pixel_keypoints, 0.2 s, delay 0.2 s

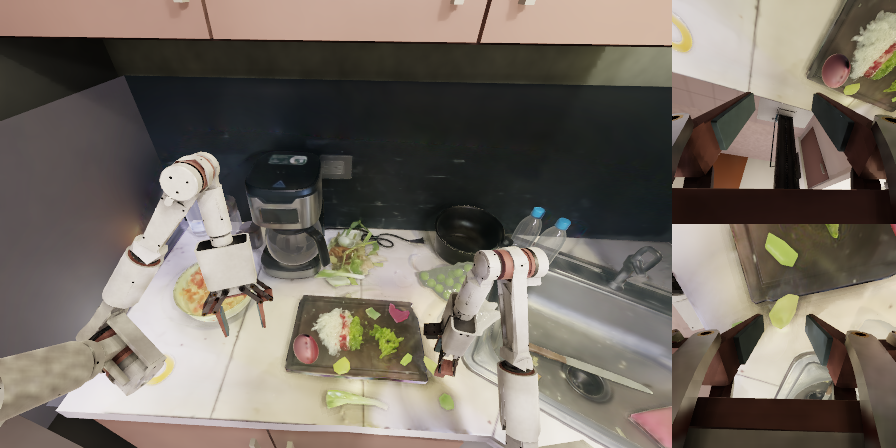R 232 306 646, 0 77 64, 25 -62 74, 48. L -179 202 568, 7 90 42, 96 -17 21, 63. Base. Camera 843, 0 -77 -64

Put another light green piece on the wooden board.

R615661504602728501602679508 L396577500432644501386661499 B500500500
